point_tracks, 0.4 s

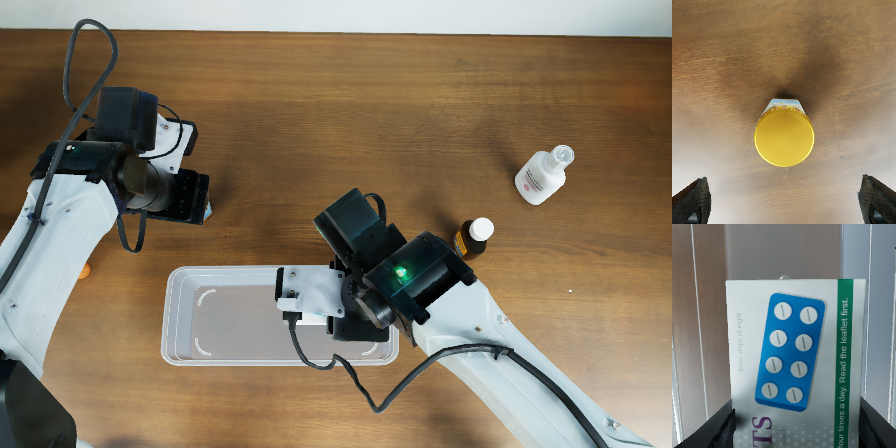R 4 106 657, -31 29 91, 1 -95 31, 49. L -228 -38 733, 4 6 100, 99 14 -5, 73. Camera 790, 0 -29 -96
0: (373.9, 289.4, 0.548)
1: (338.8, 331.7, 0.646)
2: (339.3, 279.1, 0.668)
10: (145.0, 187.5, 0.614)
11: (210.6, 202.6, 0.731)
12: (148.5, 193.5, 0.735)

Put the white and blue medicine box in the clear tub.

0: (378.6, 294.4, 0.544)
1: (340.9, 334.2, 0.643)
2: (340.5, 284.2, 0.662)
10: (144.9, 187.5, 0.613)
11: (210.6, 202.6, 0.731)
12: (148.3, 193.7, 0.735)
